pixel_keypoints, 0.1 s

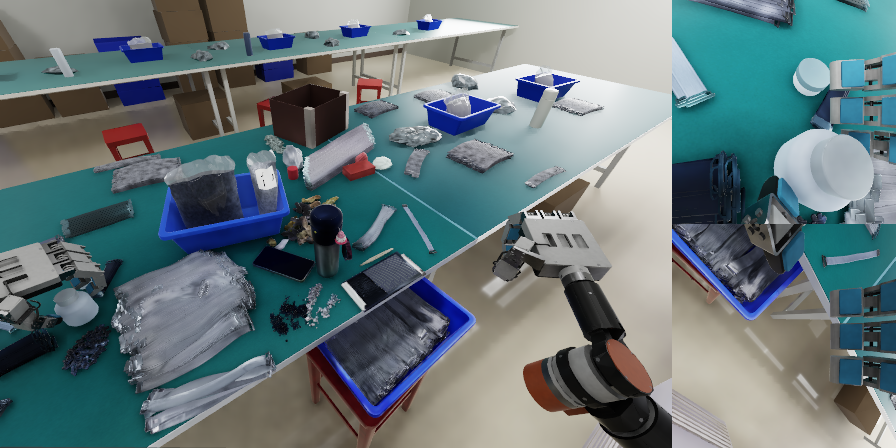R 384 87 650, 4 65 76, -67 58 -46, 41, tips -99 -62 138, -102 -116 138, -77 -133 135, -51 -149 132. L -628 187 680, -31 62 72, 21 -70 69, 48, tips -100 58 140, -110 133 142, -74 133 134, -44 143 127. Base. Head 0 41. Camera 652, 1 -75 -66

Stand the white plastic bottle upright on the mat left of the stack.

R696507500677544502664572498t500499500i500501500m500501500r500500500 L205571470238594471215628477i500501500m500499500r500500500 B500500500
